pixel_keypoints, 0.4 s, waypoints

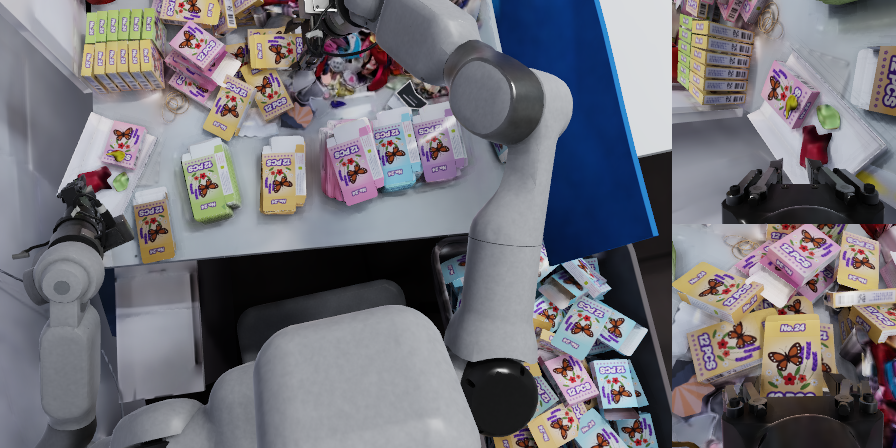R -96 -350 1170, -53 6 85, -12 -99 0, 70. L -476 -78 1103, -26 -52 81, 26 77 58, 24. Camera 1145, 0 -18 -98

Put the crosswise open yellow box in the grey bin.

R482211498455273498450211498 L246486500257451499247427502
